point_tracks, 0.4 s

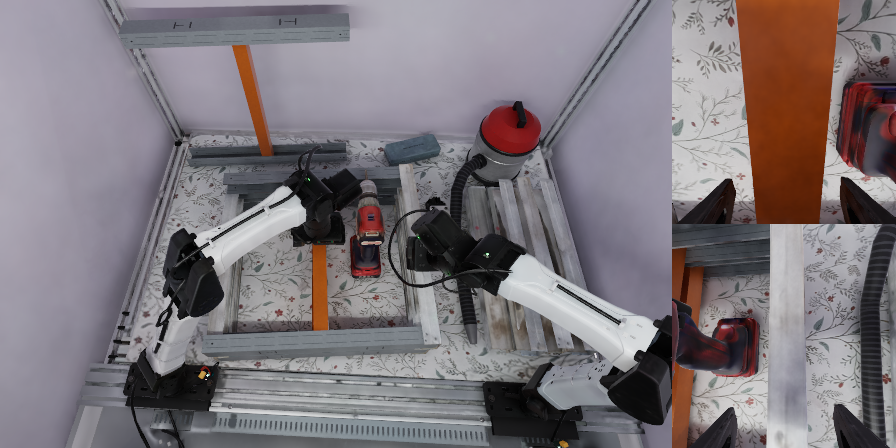R 192 54 844, -12 -7 99, 99 0 12, 69. L -39 37 923, 1 36 93, 100 -4 1, 71. Camera 955, -1 -49 -87
0: (447.1, 257.7, 0.725)
1: (404.7, 249.0, 0.838)
2: (444.4, 248.6, 0.849)
10: (316.7, 221.0, 0.811)
11: (338.6, 239.1, 0.923)
12: (300.3, 240.6, 0.922)

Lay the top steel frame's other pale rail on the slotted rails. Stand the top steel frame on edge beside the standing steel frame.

0: (435.1, 259.9, 0.762)
1: (400.1, 256.3, 0.881)
2: (439.0, 254.9, 0.884)
10: (316.8, 221.0, 0.811)
11: (338.2, 239.1, 0.923)
12: (300.8, 240.6, 0.922)
